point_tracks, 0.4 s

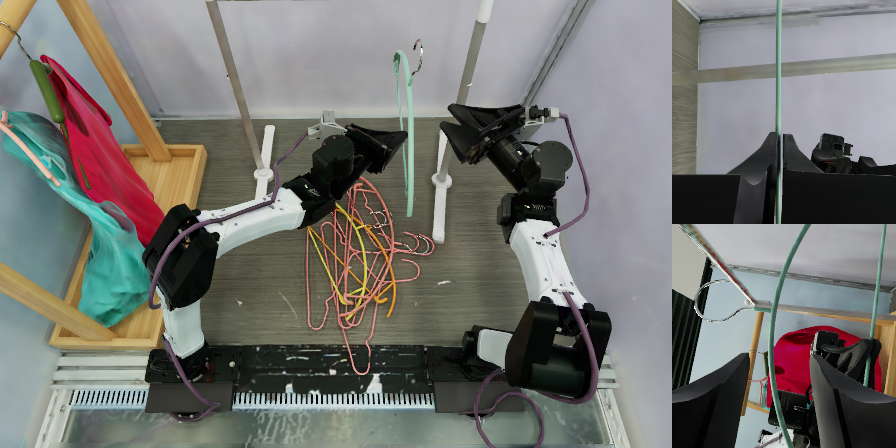R 210 -193 737, -56 -79 25, -6 33 94, 48. L 129 -180 827, 58 -69 43, 9 -48 -88, 4. Camera 941, -1 -49 -87
0: (495.4, 167.6, 0.708)
1: (458.3, 106.2, 0.706)
2: (446.1, 128.0, 0.769)
10: (367.5, 173.2, 0.775)
11: (400.8, 131.6, 0.816)
12: (398.2, 139.4, 0.837)

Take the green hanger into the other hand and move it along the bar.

0: (495.5, 163.5, 0.700)
1: (458.4, 101.0, 0.695)
2: (446.6, 122.2, 0.760)
10: (369.9, 173.1, 0.780)
11: (403.8, 132.1, 0.821)
12: (401.8, 138.7, 0.838)
